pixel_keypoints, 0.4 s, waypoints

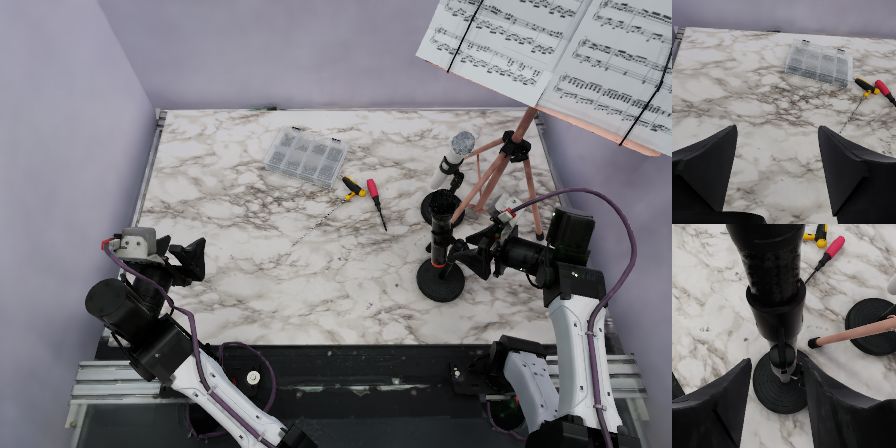R 257 45 858, -74 -30 60, 61 -68 42, 45. L -285 31 799, 14 -83 53, 98 4 -19, 67. Camera 963, 0 -50 -87

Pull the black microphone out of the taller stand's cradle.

R679562521613543525629514519 L325615500368527501328524499
